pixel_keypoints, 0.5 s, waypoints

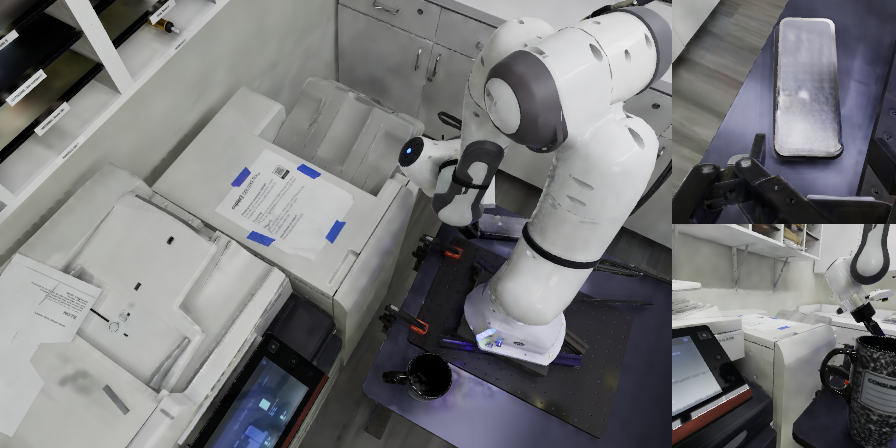R 369 -10 1177, 64 40 66, -13 90 -43, 79. Camera 1020, 0 -43 -90

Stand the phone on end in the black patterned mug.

R627469515648472515648527513
